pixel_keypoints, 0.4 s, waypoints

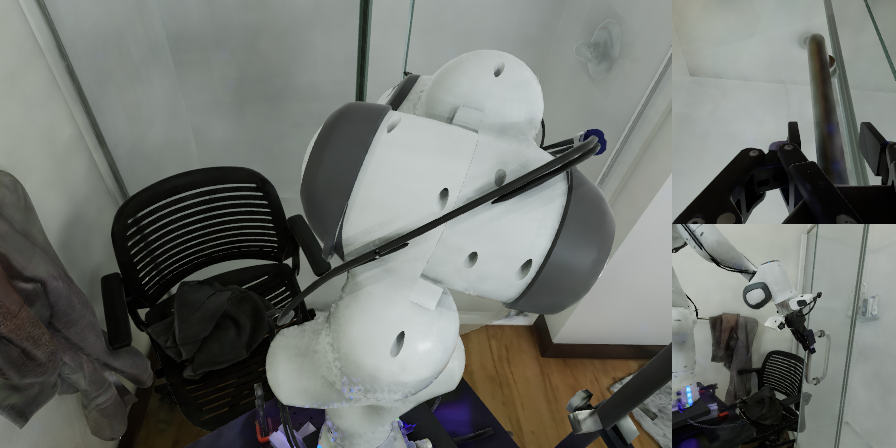R 213 -130 985, -3 20 98, -100 6 -4, 47. Camera 1043, 0 -68 -73

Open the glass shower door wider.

R613376507602405506592407507
